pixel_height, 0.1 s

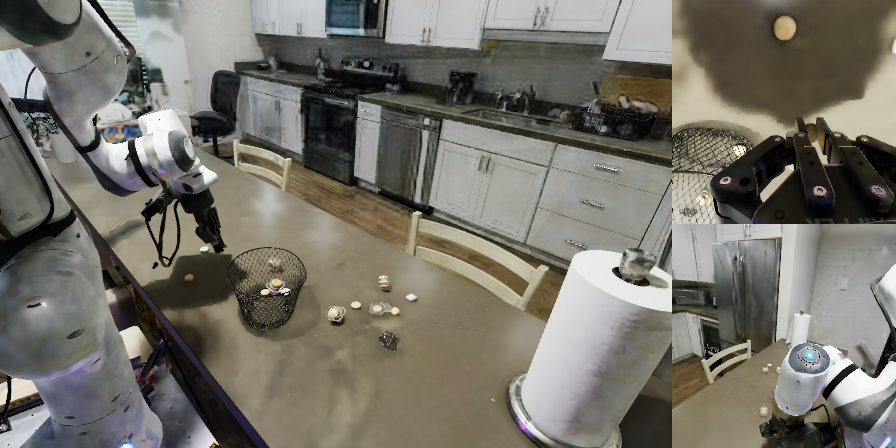R -283 508 814, 28 96 1, -12 3 99, 16. Camera 590, 2 47 88, 100 -4 0

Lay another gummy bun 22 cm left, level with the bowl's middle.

R217252052502488505490
